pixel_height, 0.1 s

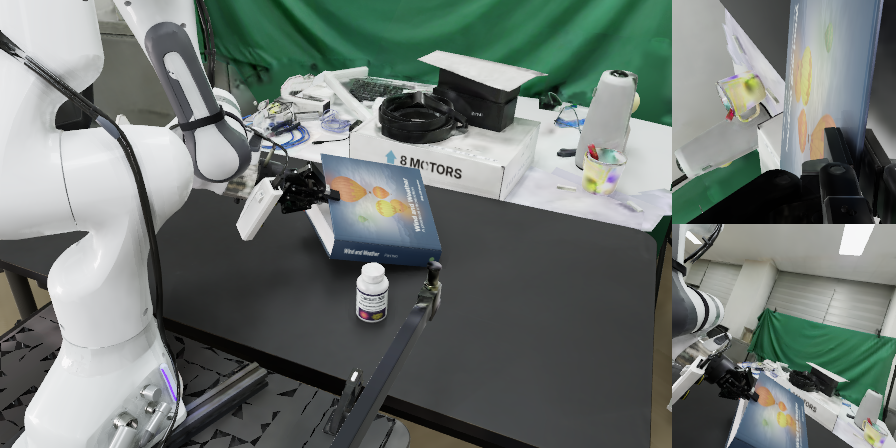R -8 567 1021, 88 40 27, -47 85 26, 6. Camera 717, 0 52 85, 100 0 0

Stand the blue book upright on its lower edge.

R349173192485496522494
